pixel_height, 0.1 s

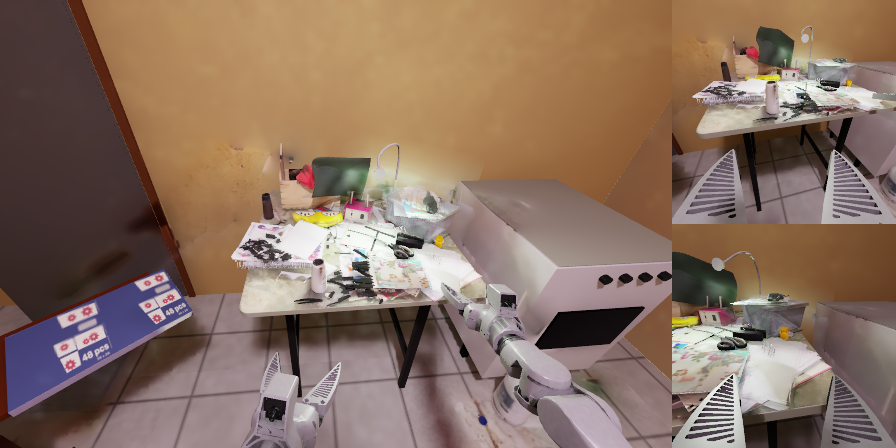R 391 588 559, 7 31 95, 100 0 -7, 119. L -49 548 303, 14 42 89, 99 0 -16, 119. Base. Camera 648, 1 55 83, 100 -2 0

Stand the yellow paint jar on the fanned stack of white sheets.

R465288060500500500500 L307365100500500500500 B510501499
